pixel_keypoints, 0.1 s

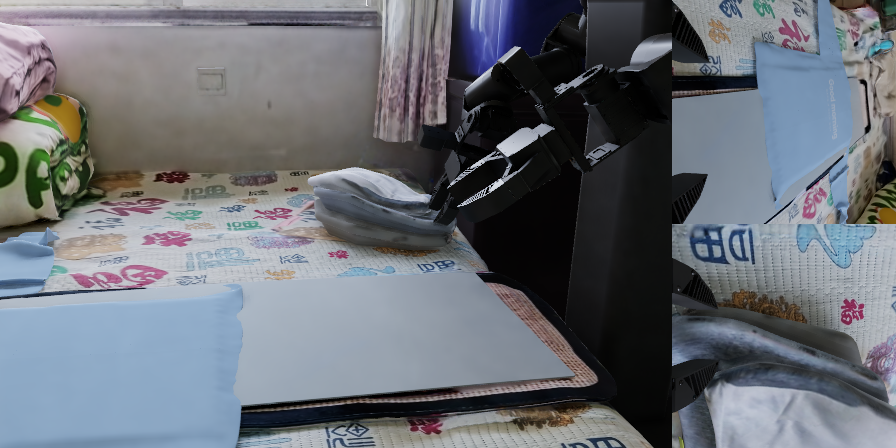R 221 -21 1430, -36 75 55, -6 -61 79, 48. L 146 -17 854, -81 56 19, 3 -28 96, 94. Camera 494, 0 -95 -30

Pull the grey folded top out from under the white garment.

R627423501603503502598476499
